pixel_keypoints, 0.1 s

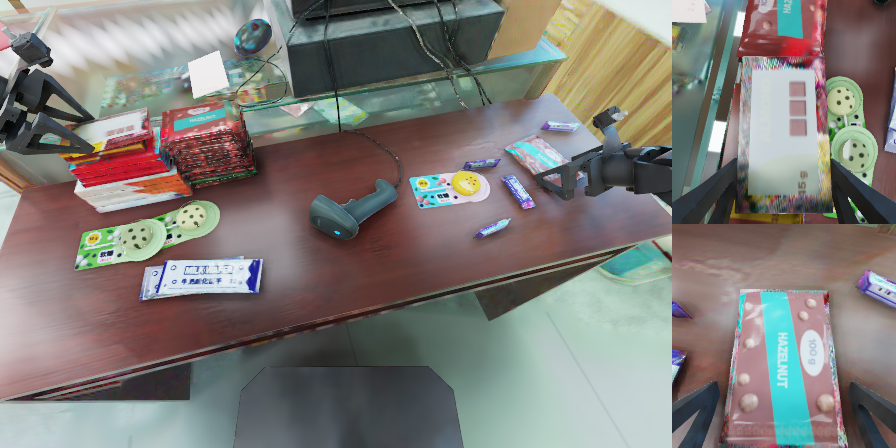R 451 -111 601, -31 -18 93, 89 -39 22, 100. L -395 -144 470, 54 24 81, 37 80 -48, 67. Base. Camera 483, 0 -51 -86

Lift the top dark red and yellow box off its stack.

R796420500699435499744402501 L138277476251376481253327477 B500500500
